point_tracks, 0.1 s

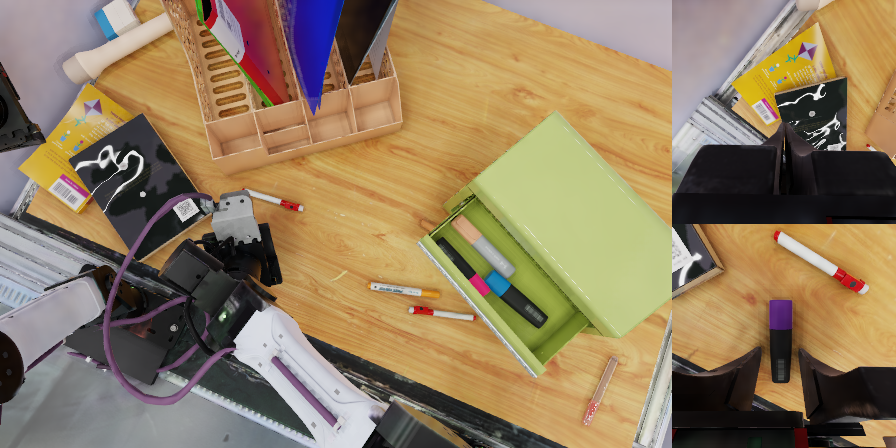R -142 58 731, -9 -42 90, 99 -17 2, 50. L -437 -132 625, -16 -25 96, 93 -35 6, 0. Camera 749, 0 -16 -99
0: (245.2, 298.8, 0.623)
1: (231.8, 261.5, 0.730)
2: (272.6, 254.5, 0.732)
10: (-16.8, 137.9, 0.510)
11: (41.8, 130.6, 0.625)
12: (28.3, 135.3, 0.624)

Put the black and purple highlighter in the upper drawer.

0: (246.1, 298.8, 0.625)
1: (244.8, 259.9, 0.733)
2: (262.5, 257.0, 0.734)
10: (-16.7, 137.9, 0.510)
11: (41.9, 130.6, 0.625)
12: (28.5, 135.3, 0.624)
